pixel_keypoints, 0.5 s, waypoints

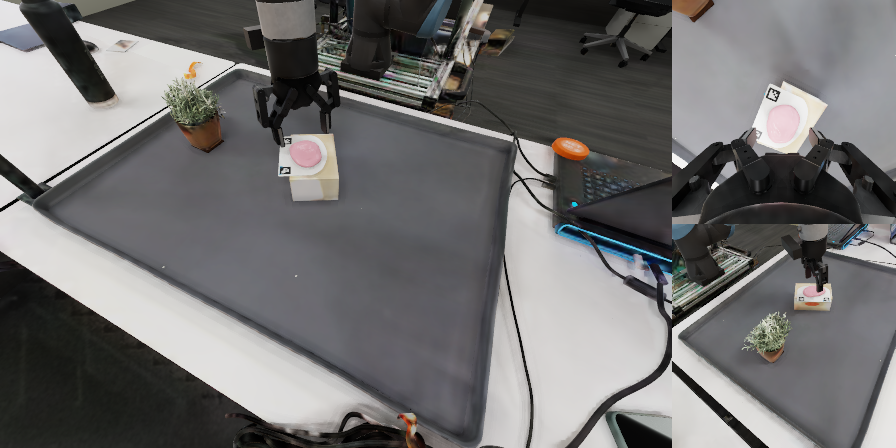R -59 -164 493, 4 68 74, 87 -39 31, 81. Camera 408, 3 -59 -80

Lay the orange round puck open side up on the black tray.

R458247481440372482493348487
